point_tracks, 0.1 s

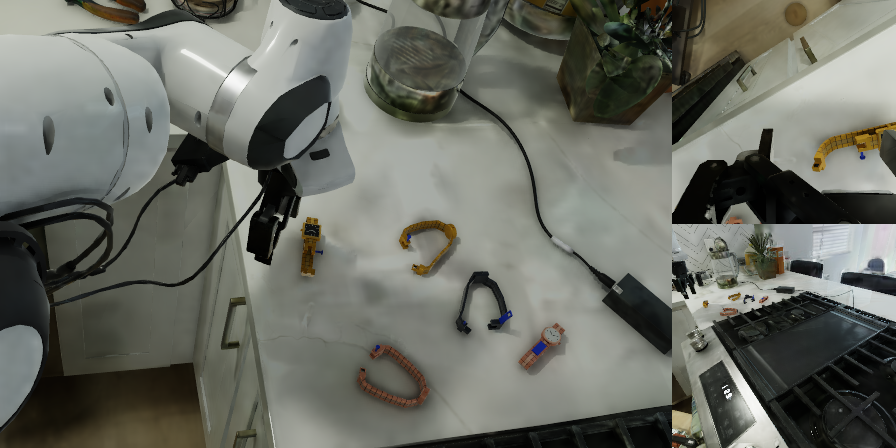R -73 15 985, -16 64 75, 33 -68 65, 80. Camera 869, 20 -60 -78
0: (287.7, 169.4, 0.894)
1: (261.0, 265.4, 0.952)
2: (291.5, 209.3, 1.017)

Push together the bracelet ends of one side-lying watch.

0: (338.2, 222.2, 0.868)
1: (304.1, 313.9, 0.931)
2: (336.3, 253.1, 0.993)
